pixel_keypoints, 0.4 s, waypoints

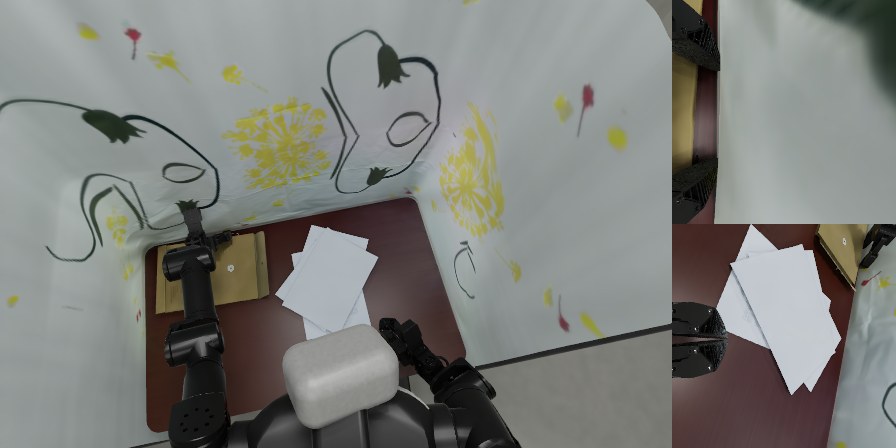R 143 295 1192, -40 -30 87, 84 -50 21, 0. L -443 36 1418, -10 -22 97, 98 -18 7, 92. Camera 1301, -1 -41 -91

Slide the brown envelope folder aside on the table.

R569679500544648500550643500 L369534489393521492362529491
